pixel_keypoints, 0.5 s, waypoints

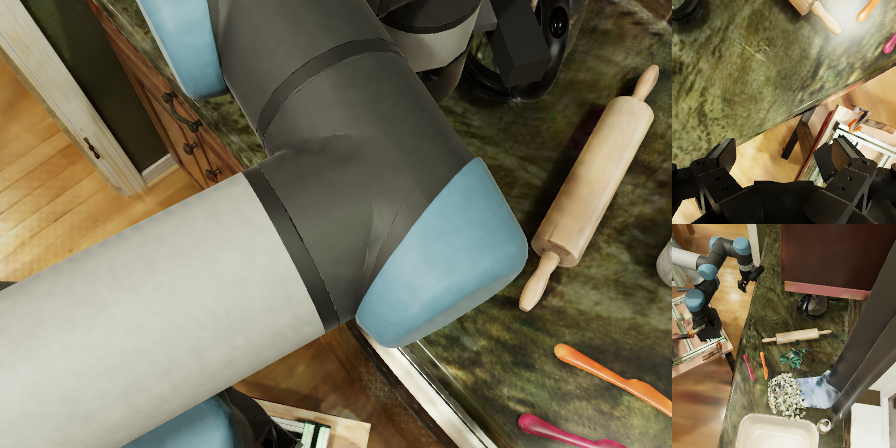R 55 -76 550, 2 35 94, 21 91 -35, 85. Camera 798, 0 -35 -94

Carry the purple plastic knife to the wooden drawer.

R599275525578314520586469520
